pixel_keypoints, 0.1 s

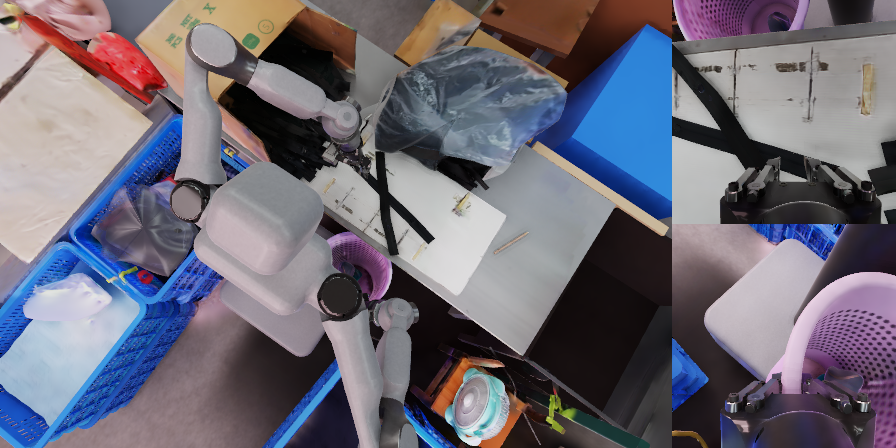R 49 272 1440, -38 7 92, -10 -99 4, 14. L 87 -158 1373, 25 39 89, -78 -46 42, 26. Camera 1372, 0 -17 -98

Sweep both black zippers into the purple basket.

R530626500515625500514616500 L519397499520422501534432498
